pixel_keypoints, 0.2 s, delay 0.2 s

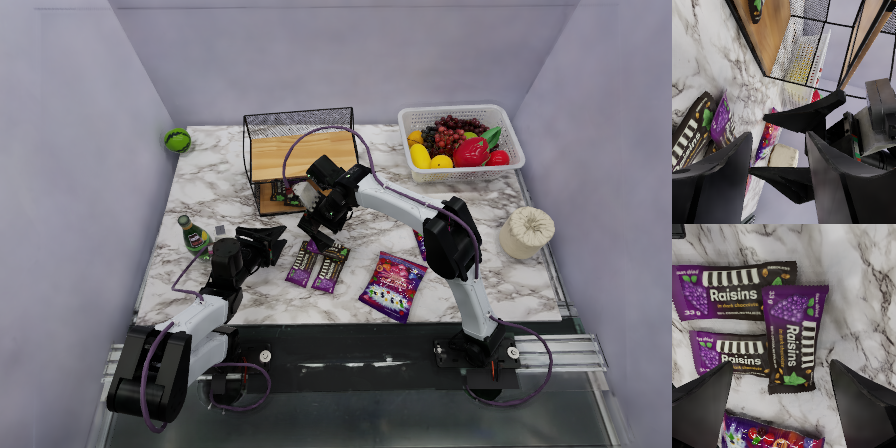R -29 32 998, -45 47 76, 33 -71 63, 79. L -146 29 963, 34 -60 72, 5 -76 -65, 44. Camera 954, 0 -51 -86

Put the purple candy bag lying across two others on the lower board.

R510488509483542505496501510 L416578478460528439458558461
